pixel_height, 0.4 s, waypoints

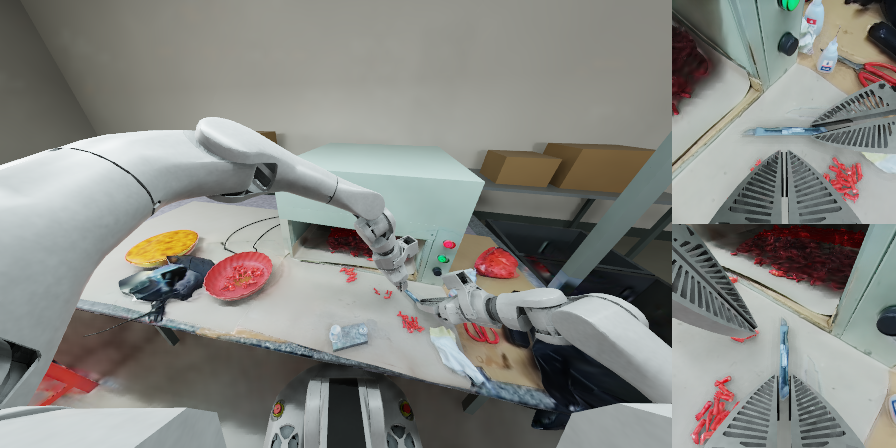R 300 568 431, -30 73 61, 90 1 43, 13. L 231 529 464, 40 90 19, 44 0 -90, 4. Base. Camera 594, 0 50 87, 100 0 0

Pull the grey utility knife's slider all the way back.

R422303025500500499487 L403289061500500500499 B500500500
